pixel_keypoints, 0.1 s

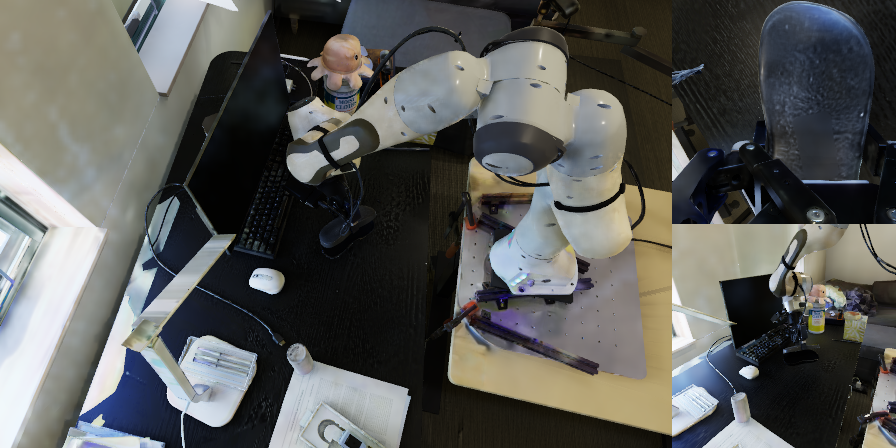R 27 2 1130, 29 77 57, -57 -34 75, 67. Camera 1102, 1 -46 -89

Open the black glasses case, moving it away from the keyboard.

R496451513515515510508507488
